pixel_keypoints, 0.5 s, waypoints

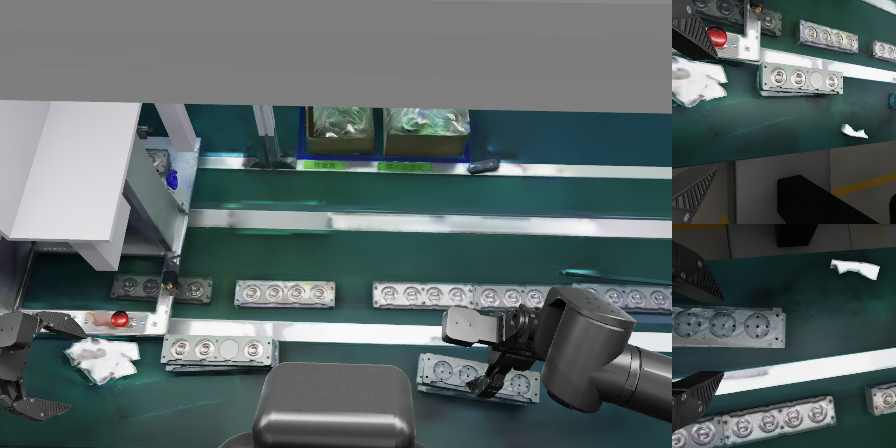R 243 241 1026, -17 43 89, 15 -88 45, 77. L -423 250 980, 50 40 76, -4 89 -45, 108. Camera 1155, -1 -45 -90

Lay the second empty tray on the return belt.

R682700506652767506655680507 L183698500240782500257667500
